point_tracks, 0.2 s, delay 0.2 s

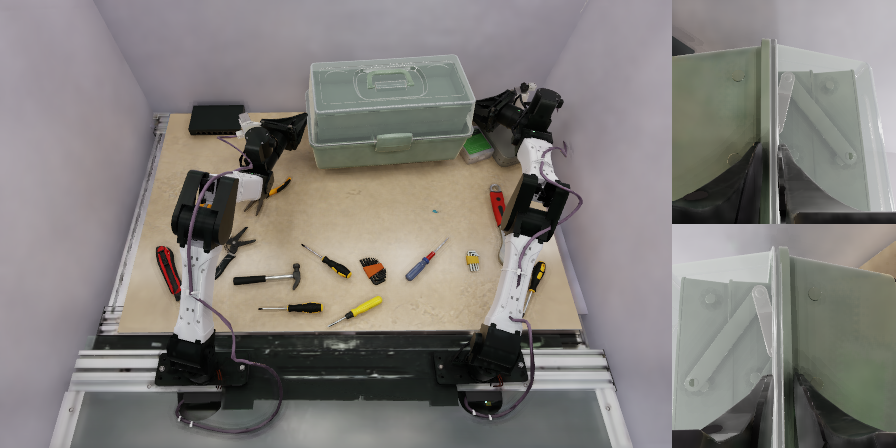R 361 -320 1115, -68 -56 47, 12 55 83, 14. L -90 -282 1095, 34 -80 49, -5 -54 -84, 14. Camera 972, 0 -48 -88
0: (507.1, 126.6, 1.060)
1: (469.4, 101.7, 1.101)
2: (467.5, 111.5, 1.130)
10: (284.3, 150.7, 1.036)
11: (301.4, 113.9, 1.081)
12: (303.0, 123.4, 1.109)

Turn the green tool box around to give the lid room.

0: (513.4, 117.1, 1.023)
1: (474.1, 92.2, 1.064)
2: (472.9, 97.8, 1.081)
10: (286.3, 146.9, 1.027)
11: (303.7, 110.2, 1.072)
12: (304.4, 115.8, 1.090)
